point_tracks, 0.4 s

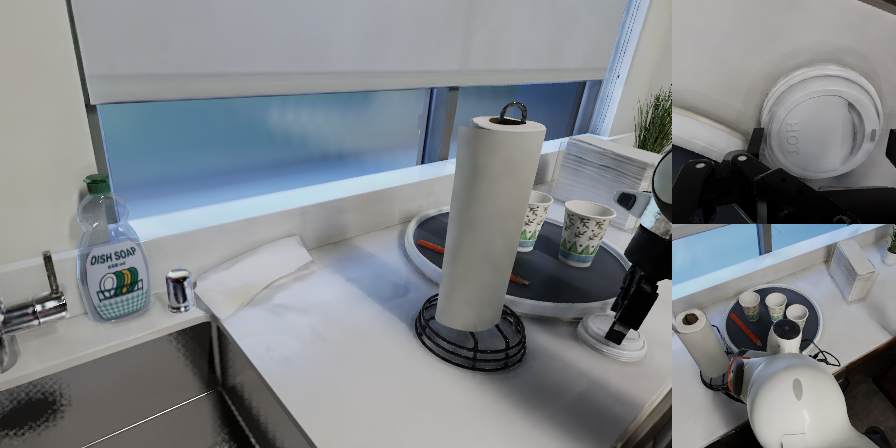R 426 157 651, -16 87 47, -58 30 -76, 84. Camera 416, 5 -91 -41
0: (654.4, 262.0, 0.595)
1: (616.9, 311.4, 0.690)
2: (611.0, 344.2, 0.612)

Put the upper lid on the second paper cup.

0: (653.1, 265.6, 0.597)
1: (616.0, 314.5, 0.692)
2: (610.0, 347.4, 0.614)
